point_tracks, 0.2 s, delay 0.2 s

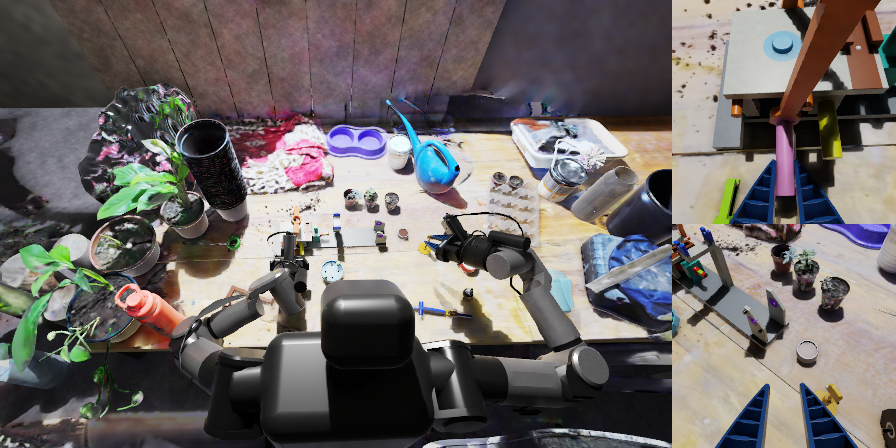R 298 52 1112, -53 -16 83, 73 -59 35, 23. L -154 120 1220, -6 -25 97, 100 -1 6, 13. Camera 1154, 1 -51 -86
0: (461.9, 248.8, 1.012)
1: (426.1, 244.7, 1.104)
2: (434.8, 236.4, 1.119)
10: (289.2, 271.8, 1.104)
11: (296.4, 258.5, 1.221)
12: (286.8, 258.6, 1.219)

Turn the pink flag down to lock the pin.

0: (461.9, 248.9, 1.012)
1: (426.0, 244.7, 1.104)
2: (434.9, 236.4, 1.120)
10: (295.6, 271.5, 1.107)
11: (295.4, 258.3, 1.223)
12: (289.6, 257.9, 1.218)
